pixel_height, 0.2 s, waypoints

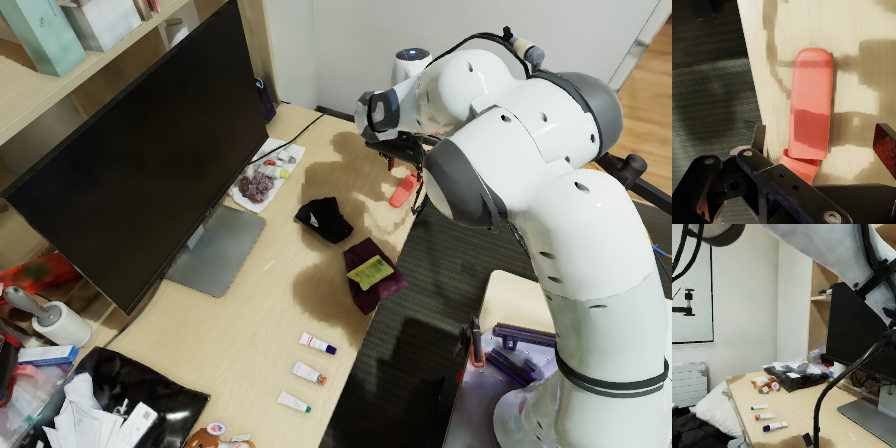R 183 835 748, 8 100 -4, -83 9 55, 79. Camera 921, 0 82 57, 100 0 0

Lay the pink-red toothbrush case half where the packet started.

R404174073497499498499
